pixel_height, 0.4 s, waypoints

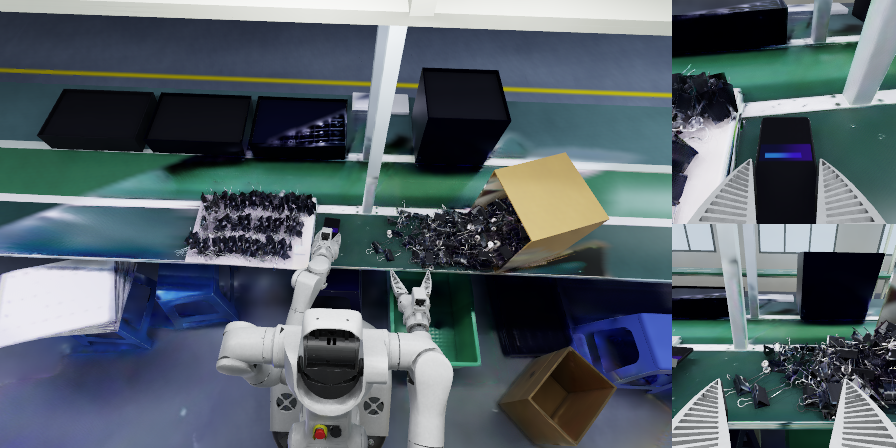R 280 1253 486, 5 38 92, 100 -2 -5, 119. L -9 1365 694, 11 65 76, 99 1 -15, 63. Camera 1422, 1 88 48, 100 -1 0

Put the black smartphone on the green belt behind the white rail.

L330228061500502500459
